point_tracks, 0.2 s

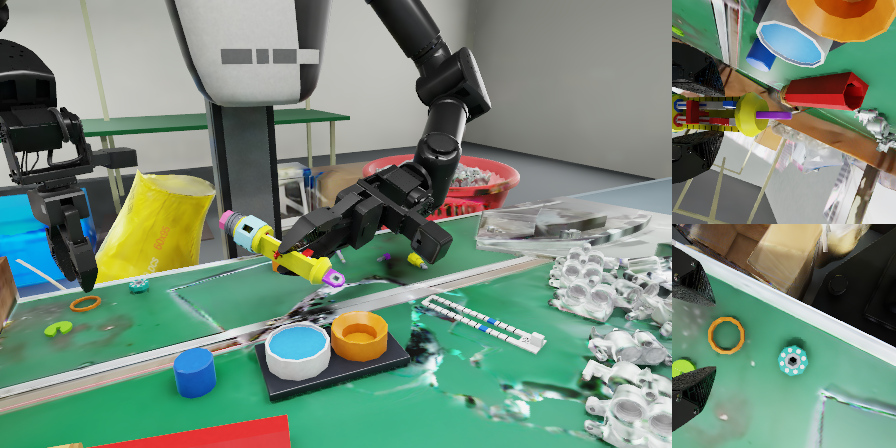R -430 99 685, 2 94 34, 78 20 -59, 61. L -66 45 535, -70 40 -59, 15 -73 -66, 33. Camera 366, -2 -94 -34
0: (61.3, 215.2, 0.644)
1: (69.8, 276.3, 0.709)
2: (89.6, 290.1, 0.661)
10: (347.8, 221.7, 0.606)
11: (286.7, 243.9, 0.517)
12: (284.2, 271.4, 0.552)

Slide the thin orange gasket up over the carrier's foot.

0: (62.4, 218.6, 0.647)
1: (70.7, 279.0, 0.712)
2: (90.7, 293.1, 0.664)
10: (347.9, 221.8, 0.606)
11: (286.4, 248.5, 0.522)
12: (284.6, 267.5, 0.547)
